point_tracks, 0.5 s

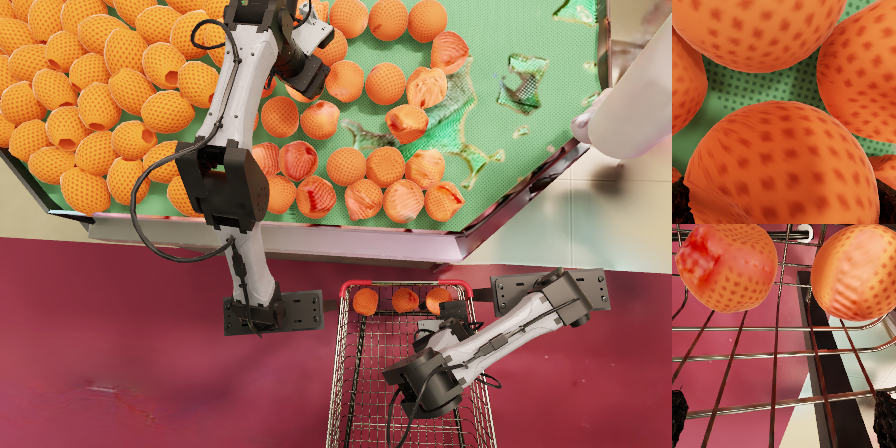R 326 276 1171, 29 13 95, -12 -98 17, 93. L -63 -282 854, 21 3 98, 81 55 -20, 73. Camera 896, -12 -16 -98
0: (455.7, 331.1, 1.057)
1: (460.5, 347.9, 1.162)
2: (453.3, 305.1, 1.181)
10: (283.9, 55.2, 0.737)
11: (323.3, 92.0, 0.845)
12: (285.3, 69.1, 0.864)

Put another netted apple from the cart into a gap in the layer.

0: (447.5, 338.9, 1.091)
1: (448.6, 361.3, 1.187)
2: (441.0, 319.0, 1.221)
10: (283.8, 55.3, 0.758)
11: (320.6, 90.5, 0.867)
12: (286.2, 69.8, 0.884)
